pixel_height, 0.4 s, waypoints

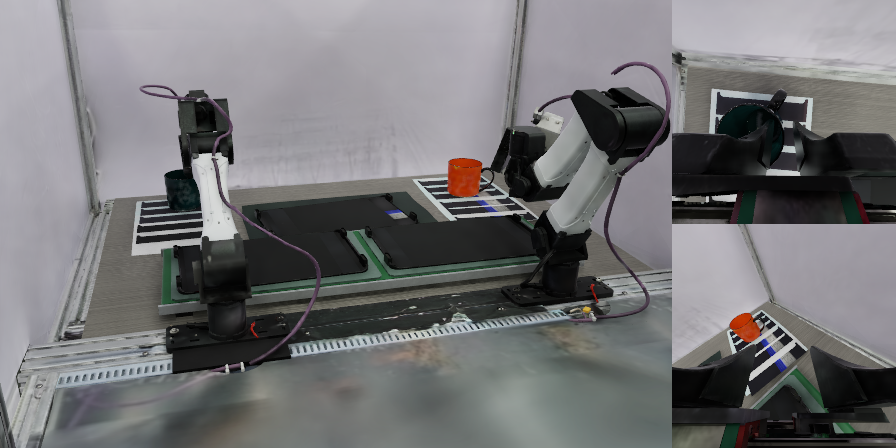R 431 413 1354, 41 0 91, 88 27 -40, 88. L -349 490 1528, -24 67 71, 95 0 32, 29. Camera 565, 0 38 93, 100 0 0

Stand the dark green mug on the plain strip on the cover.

R527168152 L198171089500500500471
